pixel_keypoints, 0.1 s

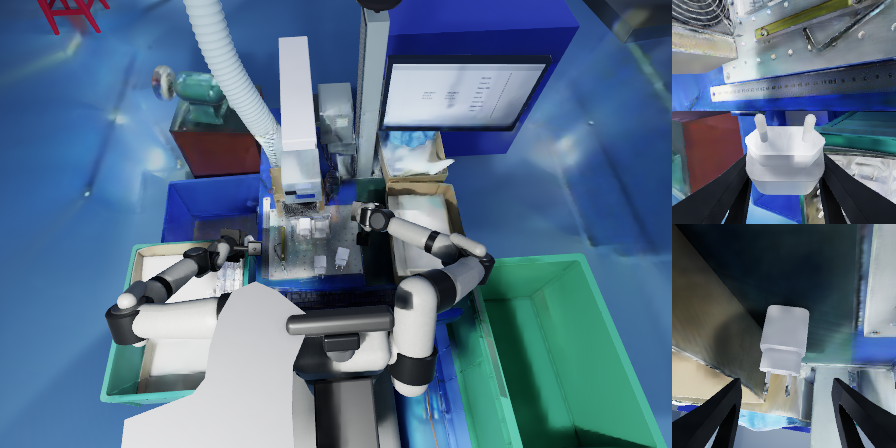R 125 -44 1347, 27 -10 96, -95 -16 26, 56. L -299 57 1268, 30 -10 95, -4 99 12, 40. Camera 1226, 0 -50 -87

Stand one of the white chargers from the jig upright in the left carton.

R529485500545484501526479499 L372545506397542502393521505
